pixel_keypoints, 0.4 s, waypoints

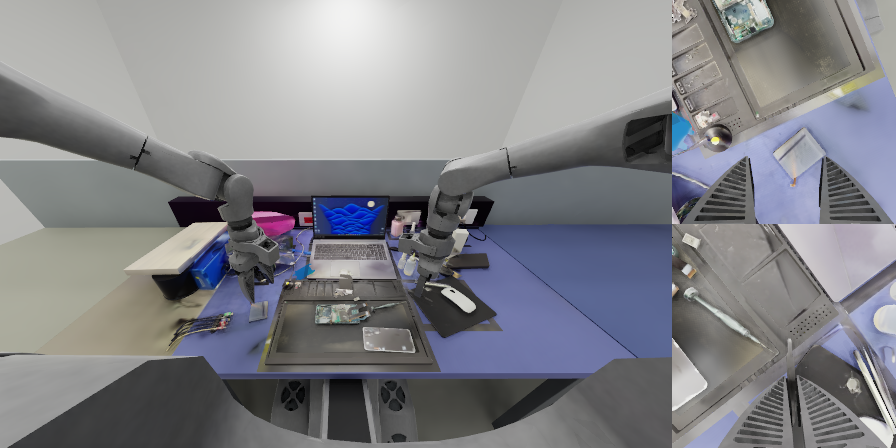R 279 231 635, 1 86 51, 58 -42 70, 8. L -239 208 600, 1 86 51, -42 46 -78, 74. Base. Camera 573, 0 -86 -51

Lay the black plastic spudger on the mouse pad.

R599572492589613499591608485 L417554499413616492437580505 B499500500
